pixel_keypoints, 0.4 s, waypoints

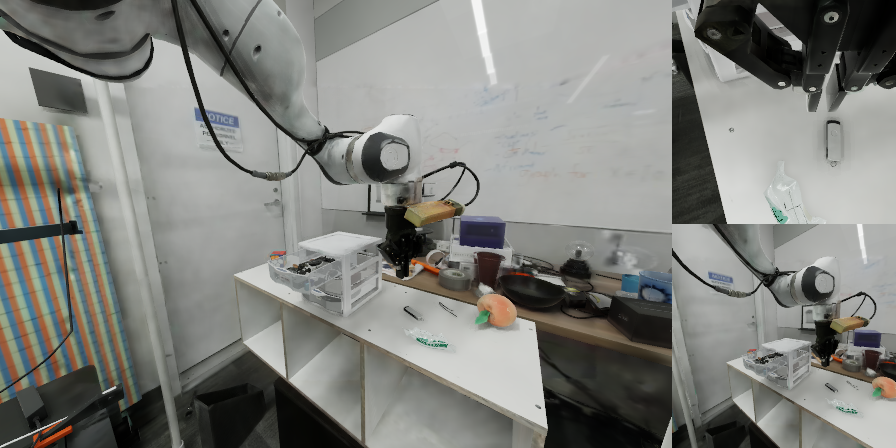R 162 117 533, 9 97 23, 86 -19 48, 13. Camera 351, -3 -98 -19

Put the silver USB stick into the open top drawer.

R578546577566617549587607574
